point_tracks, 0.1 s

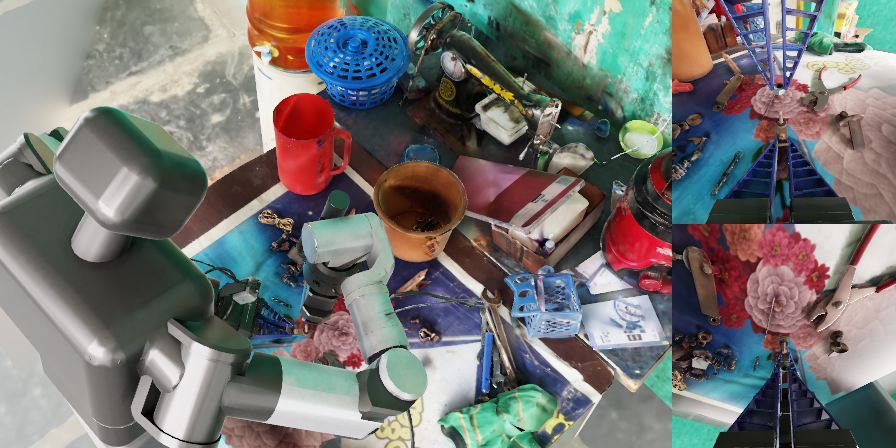R -53 168 1644, -17 52 83, -14 83 -55, 12. L -91 202 1702, 92 32 24, -15 83 -54, 15. Camera 1540, 0 -55 -83
0: (317.1, 284.6, 1.544)
1: (308.5, 307.3, 1.653)
2: (305.8, 322.7, 1.635)
10: (229.4, 310.6, 1.674)
11: (287.0, 337.6, 1.693)
12: (290.3, 321.5, 1.711)

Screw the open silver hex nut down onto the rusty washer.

0: (316.5, 285.8, 1.551)
1: (307.5, 311.3, 1.656)
2: (305.9, 320.8, 1.645)
10: (229.4, 310.7, 1.673)
11: (287.7, 334.2, 1.696)
12: (289.6, 324.9, 1.707)
